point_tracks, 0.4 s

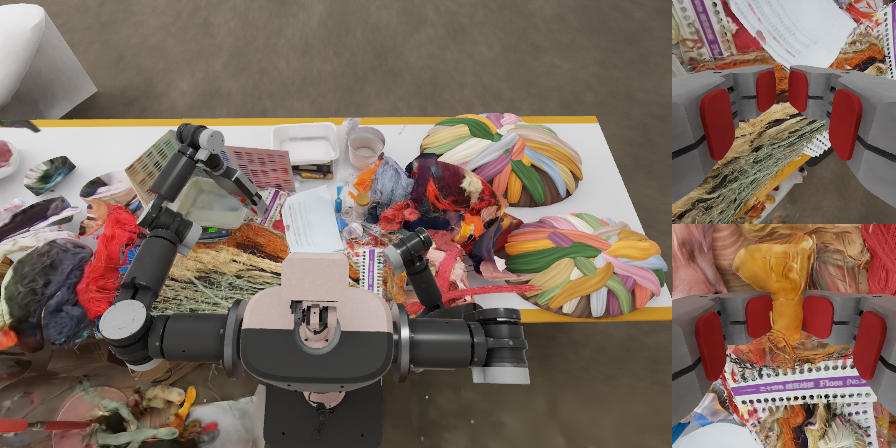R 271 184 1441, 9 36 93, -21 92 -33, 13. L -259 -37 1389, 32 48 82, 78 36 -51, 18. Camera 1473, 1 -46 -89
0: (413.7, 266.2, 1.329)
1: (411.3, 270.4, 1.446)
2: (410.0, 279.1, 1.435)
10: (244.5, 194.9, 1.291)
11: (265.6, 215.3, 1.379)
12: (258.2, 211.5, 1.399)

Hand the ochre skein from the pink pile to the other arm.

0: (412.7, 260.4, 1.317)
1: (409.8, 266.4, 1.433)
2: (408.6, 274.9, 1.421)
10: (244.6, 194.5, 1.292)
11: (265.9, 214.6, 1.380)
12: (258.5, 211.0, 1.400)
